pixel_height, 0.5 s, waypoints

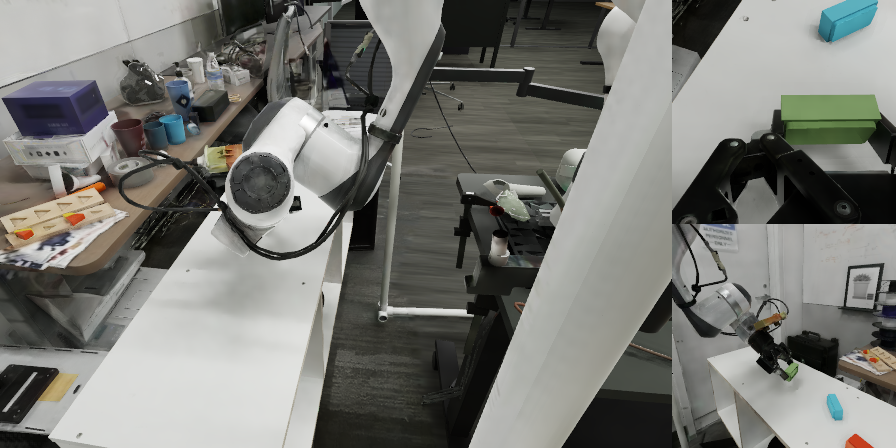R -150 438 618, -19 64 74, 97 1 24, 64. Camera 497, 0 60 80, 100 0 0

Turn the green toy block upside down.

R280209063455472481460
